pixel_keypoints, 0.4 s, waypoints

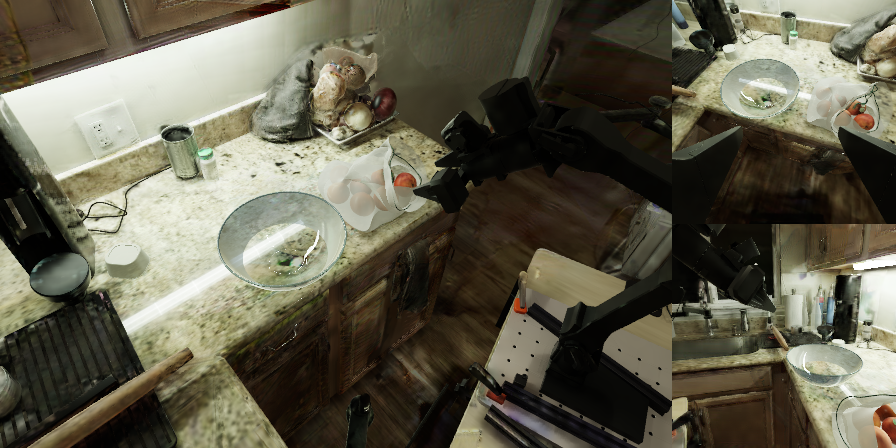R 167 -83 763, -65 15 75, 54 -60 59, 86. Camera 825, 0 -69 -72

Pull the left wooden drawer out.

R648430518580464537590439490
